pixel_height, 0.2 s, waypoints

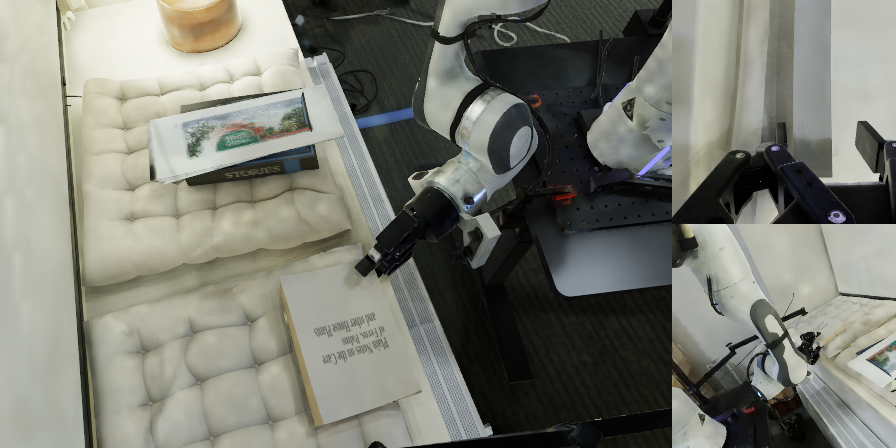R 42 676 280, -75 9 -66, -7 -100 -6, 52. Camera 749, 0 88 48, 100 0 0

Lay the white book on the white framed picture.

R364275072500500500460
